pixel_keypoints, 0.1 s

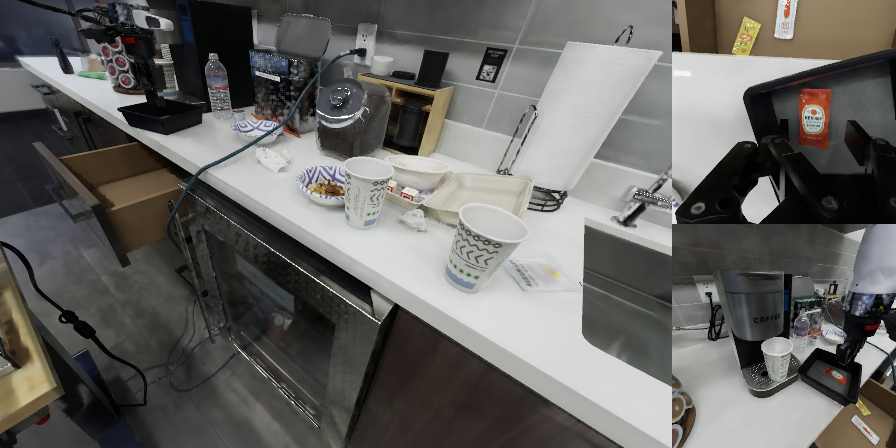R -519 -353 787, -4 84 54, -80 -35 48, 54. Camera 313, 9 -80 -59

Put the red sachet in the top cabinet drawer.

R311241516333315513319310518
